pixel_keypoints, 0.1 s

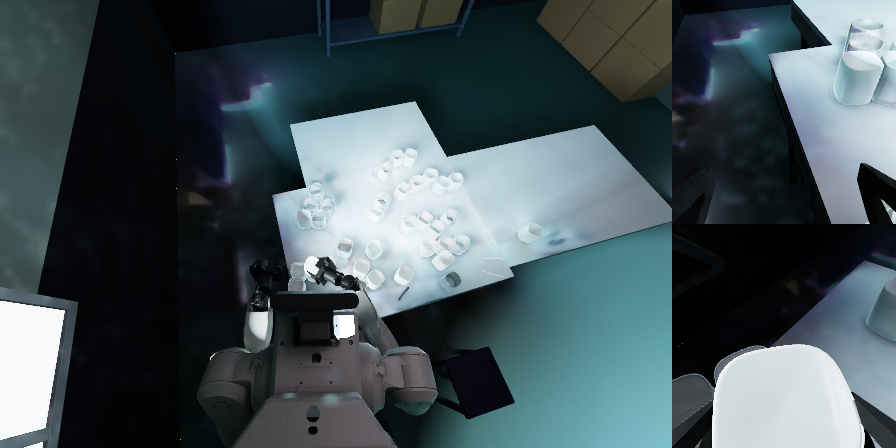R -103 192 1218, -76 -29 58, 56 -74 37, 73. L -310 168 1216, -4 -68 73, 100 -1 4, 89. Camera 1348, 1 -43 -90

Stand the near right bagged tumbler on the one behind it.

R497578500473572502483552498
